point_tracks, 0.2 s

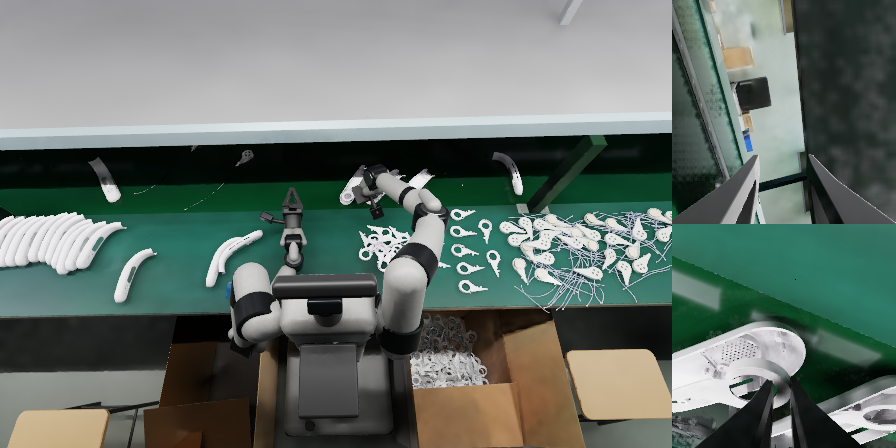R 122 -111 1373, 11 11 99, -92 39 6, 10. L -154 -111 1250, -6 -97 26, 11 -26 -96, 30. Camera 1194, -2 -46 -89
0: (367.1, 188.6, 1.254)
1: (371.4, 193.5, 1.372)
2: (364.1, 196.7, 1.374)
10: (293.0, 225.4, 1.219)
11: (292.1, 189.8, 1.226)
12: (292.2, 194.7, 1.274)

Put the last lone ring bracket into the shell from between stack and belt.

0: (369.1, 191.0, 1.259)
1: (372.0, 196.3, 1.377)
2: (367.2, 198.4, 1.378)
10: (293.0, 225.5, 1.219)
11: (292.0, 189.8, 1.226)
12: (292.1, 194.8, 1.274)
